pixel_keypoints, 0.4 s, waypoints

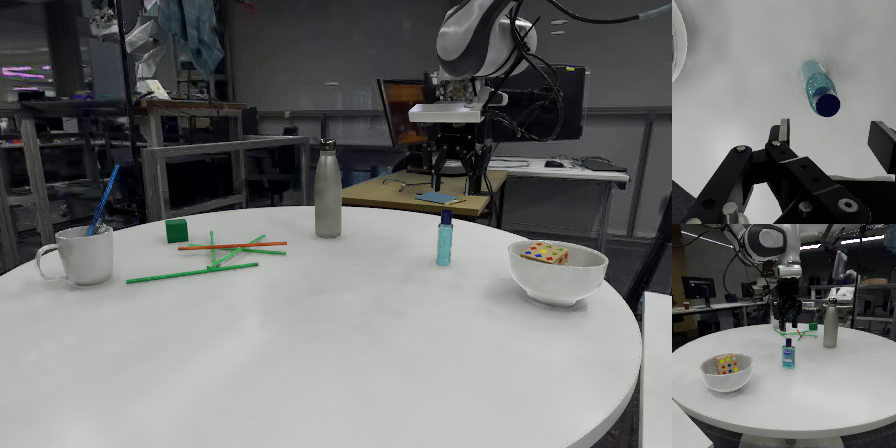R 241 -69 862, 0 96 27, -80 -16 58, 65. Camera 302, 0 -97 -24

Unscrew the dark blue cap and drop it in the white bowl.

R616366504633458500591451504
